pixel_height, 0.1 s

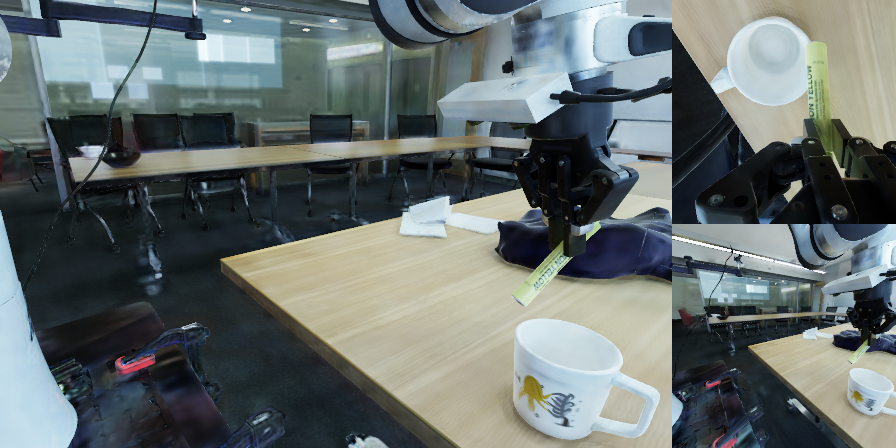R 246 138 395, 20 98 3, -24 2 97, 17. Camera 322, 0 29 96, 100 -1 0

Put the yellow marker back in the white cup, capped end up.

R577239193505504484483
